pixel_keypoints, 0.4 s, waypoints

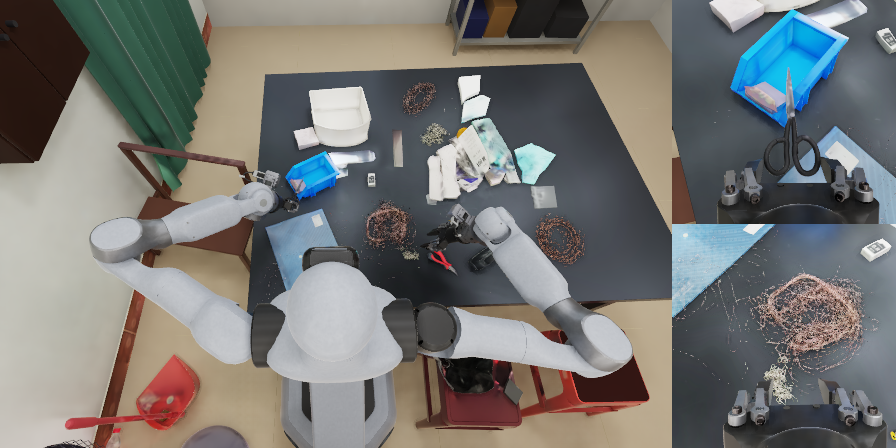R 310 56 1219, -40 17 90, 54 -75 38, 52. L -169 -72 1286, 20 0 98, 93 32 -19, 64. Camera 1231, -1 -46 -89

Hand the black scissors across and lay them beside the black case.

R595485492570517484575487491 L468471483488485478481472478
